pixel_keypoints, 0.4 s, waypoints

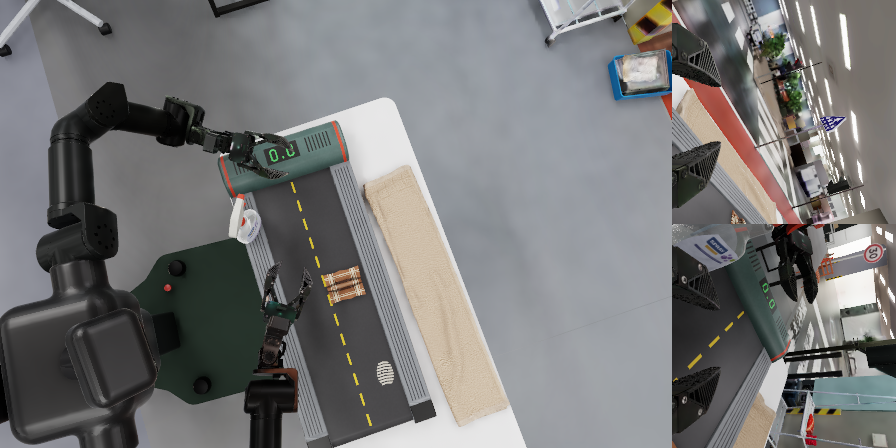R -116 111 1288, 22 -88 42, 95 29 11, 61. L -122 -167 1296, 96 29 -6, -27 94 20, 59. Camera 1477, 1 -12 -99

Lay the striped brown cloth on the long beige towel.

R447624508463563520483588516 L414390500452431501459385499
